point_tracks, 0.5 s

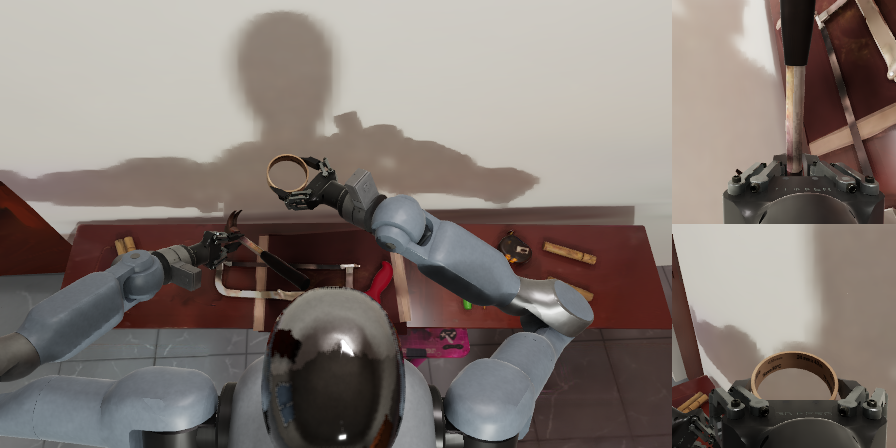R -107 -107 1062, -75 -36 56, 61 -71 36, 88. L -239 38 1262, 55 -23 80, -14 92 36, 18. Camera 1269, 2 -42 -91
0: (327.5, 191.9, 0.996)
1: (268.8, 190.8, 1.043)
2: (301.6, 156.8, 1.082)
10: (204.5, 252.3, 1.166)
11: (240.1, 245.8, 1.269)
12: (241.2, 232.0, 1.255)

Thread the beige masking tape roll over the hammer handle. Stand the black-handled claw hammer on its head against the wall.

0: (300.2, 178.5, 0.973)
1: (241.8, 179.4, 1.017)
2: (269.7, 146.8, 1.053)
10: (198.2, 255.8, 1.165)
11: (234.8, 240.9, 1.261)
12: (233.7, 233.5, 1.254)
